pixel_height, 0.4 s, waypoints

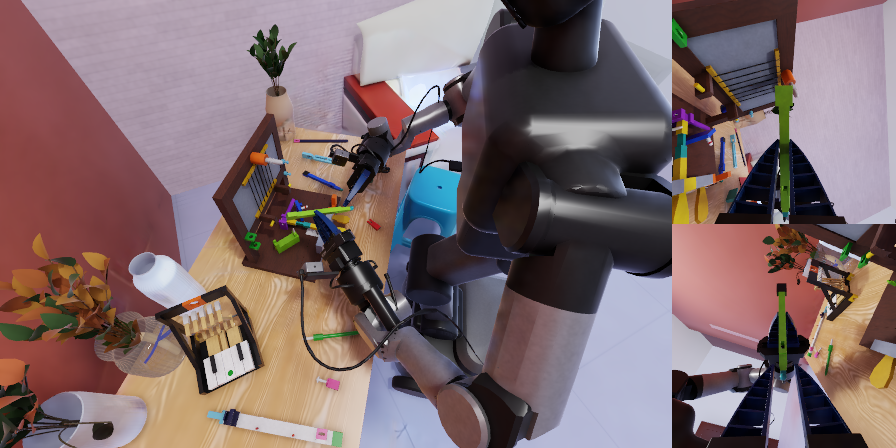R 31 578 470, -42 -5 -90, -33 94 10, 25. L -48 556 403, -52 -27 81, 33 -94 -10, 12. Camera 796, -1 83 56, 100 1 0

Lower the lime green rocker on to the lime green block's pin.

R344209222500500500499 L318216240500500500488
